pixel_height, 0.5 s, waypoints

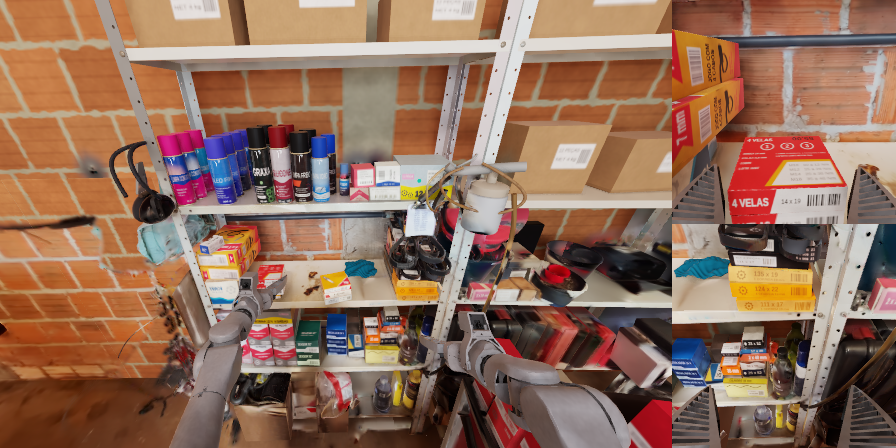R 294 610 470, 3 64 77, 100 -1 -3, 119. L -259 583 712, 2 25 97, 100 0 -2, 118. Base. Camera 676, -1 46 89, 100 2 0

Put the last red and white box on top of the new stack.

R445339066 L266274123501500500501 B500500500
